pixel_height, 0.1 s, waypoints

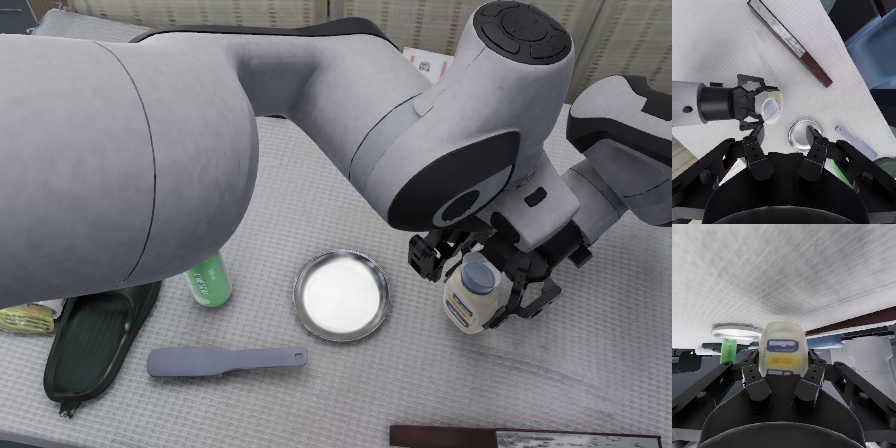R 177 790 326, -73 44 -52, 56 -4 -83, 65. L 134 651 326, 2 100 -1, -78 1 -62, 65. Camera 867, 0 87 48, 100 0 0

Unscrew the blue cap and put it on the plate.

R467298076502501505461 L473249219502506503501
